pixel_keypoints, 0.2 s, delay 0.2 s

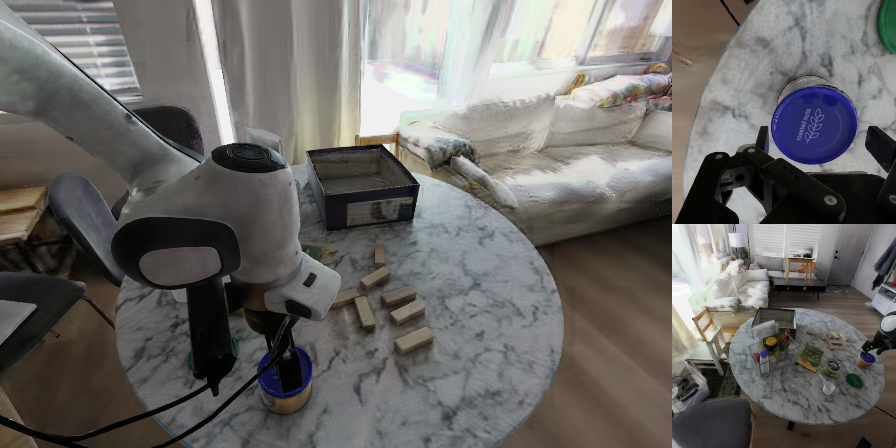R -84 214 518, -1 82 58, -38 -54 75, 88. Camera 565, 0 -81 -58

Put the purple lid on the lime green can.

R441637522458760522441671519
